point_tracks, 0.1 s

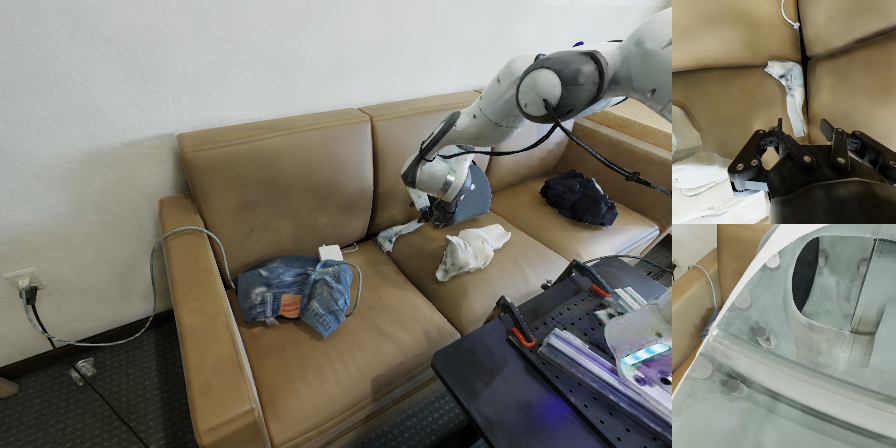R 295 -38 1148, -19 53 83, -27 -84 47, 69. Camera 835, 6 -74 -67
0: (430.4, 193.8, 1.049)
1: (421.0, 223.7, 1.127)
2: (411.5, 203.9, 1.169)

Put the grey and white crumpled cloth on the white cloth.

0: (428.2, 195.3, 1.057)
1: (419.3, 225.0, 1.135)
2: (409.5, 205.6, 1.177)
